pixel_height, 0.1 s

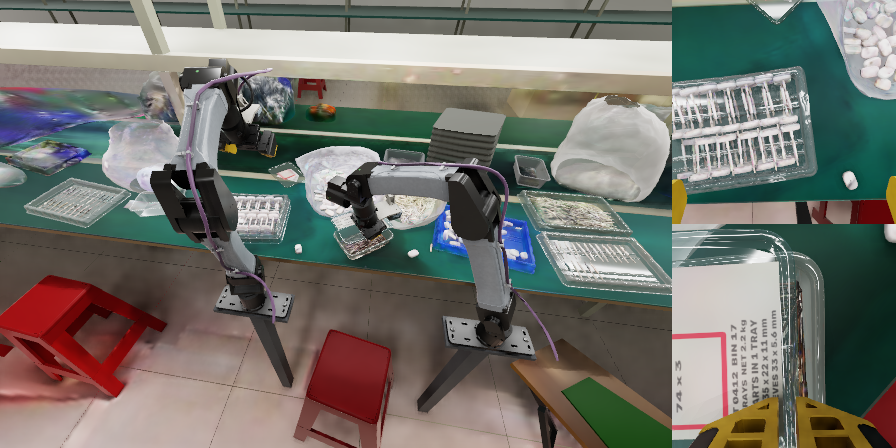R 109 603 569, 26 93 27, 46 13 -88, 4. L -231 379 667, 7 86 50, 99 1 -16, 93. Camera 692, 0 70 71, 100 0 0

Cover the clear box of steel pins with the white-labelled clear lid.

R374238075492499492496 L252151313
